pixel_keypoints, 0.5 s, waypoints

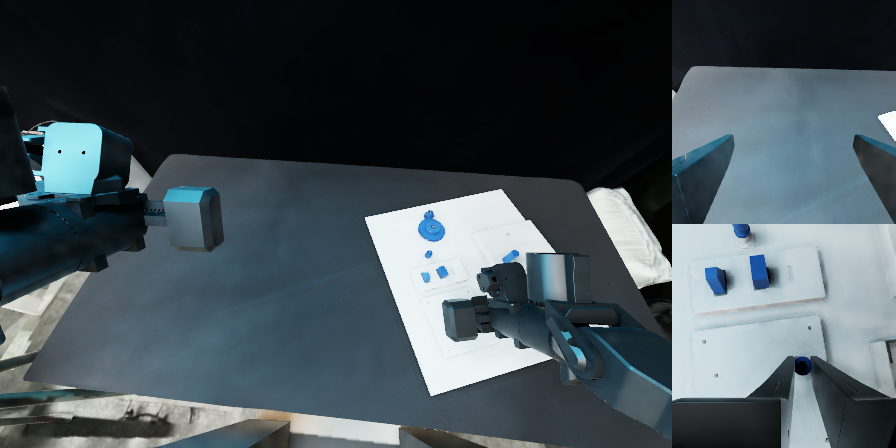R 267 155 491, -5 9 99, 99 -9 6, 9. L -206 -29 328, 6 -30 95, 100 5 -4, 85. Camera 541, 0 -55 -84

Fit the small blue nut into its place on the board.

R684651517631625513643623512 L244513500379470500299463500
